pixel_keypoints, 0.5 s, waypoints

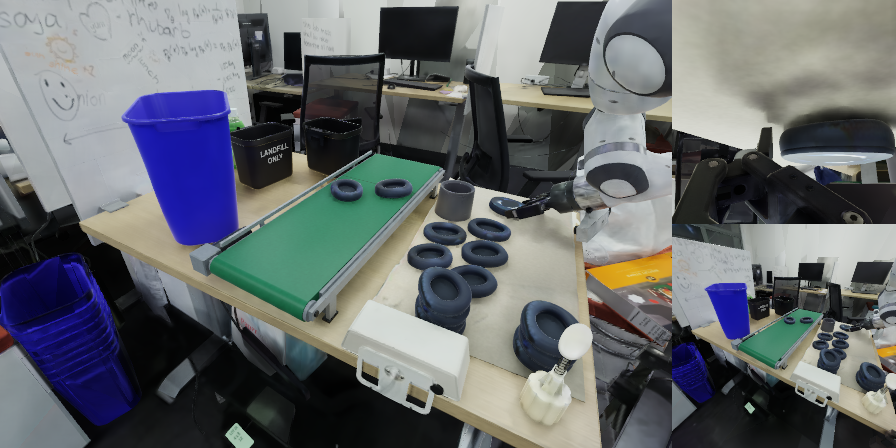R 493 -38 921, -48 20 86, -79 33 -52, 89. Camera 465, 0 -85 -53

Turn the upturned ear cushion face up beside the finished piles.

R724461497684472488671484506
